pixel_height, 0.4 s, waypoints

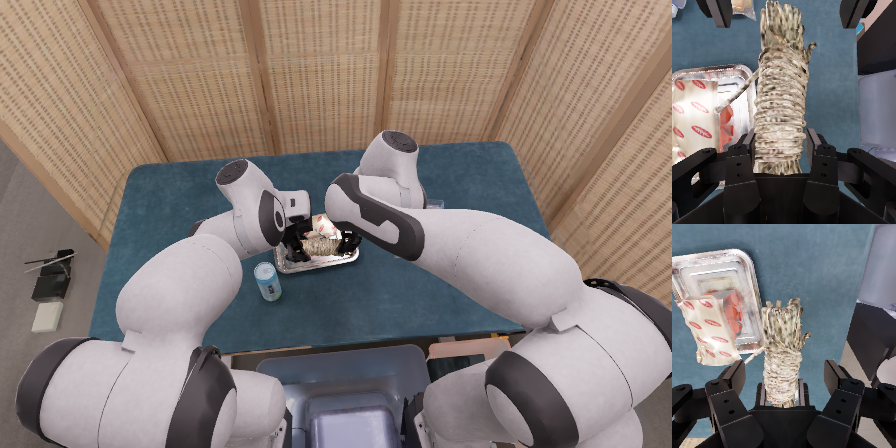R -2 852 516, -34 94 -3, 10 0 -100, 70. L -90 904 510, 34 94 2, 9 -1 -100, 41. Camera 1130, -1 84 54, 100 1 0

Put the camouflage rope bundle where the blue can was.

R333245231500500500499 L304248228500500500460
